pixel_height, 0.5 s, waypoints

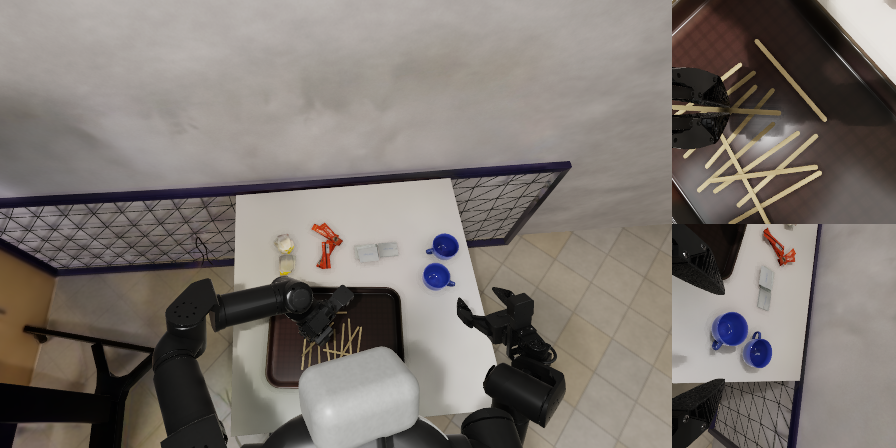R 358 1071 319, -22 59 78, 96 -1 28, 92. L -68 1283 240, -1 100 0, 73 1 -69, 5. Camera 1316, -1 90 44, 100 1 0

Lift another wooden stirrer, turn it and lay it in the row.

L312341031499460499495
